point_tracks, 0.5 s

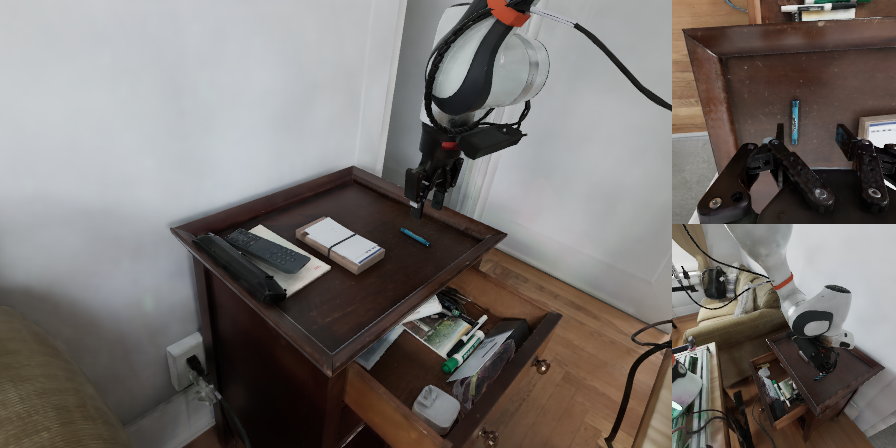R 174 -27 771, -6 86 51, -75 29 -59, 61. Camera 443, 7 -85 -52
0: (439.3, 149.9, 0.710)
1: (439.6, 204.1, 0.795)
2: (413.8, 215.6, 0.747)

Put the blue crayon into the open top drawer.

0: (430.9, 163.9, 0.745)
1: (431.2, 214.1, 0.830)
2: (406.6, 225.8, 0.782)
